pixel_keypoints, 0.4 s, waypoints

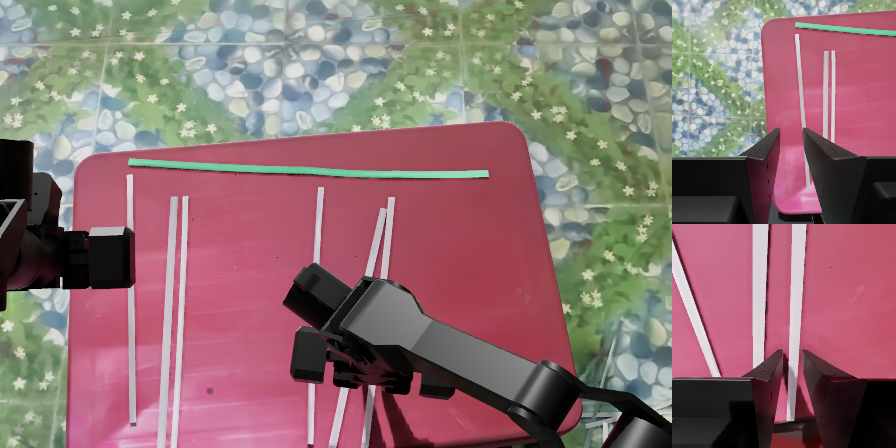R 44 188 944, 1 39 92, 99 11 -6, 17. L -299 43 841, -1 8 100, 100 -3 2, 20. Camera 957, 0 -38 -93

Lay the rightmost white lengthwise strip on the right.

R538695502527727501544730502 L187554500250558500210560500
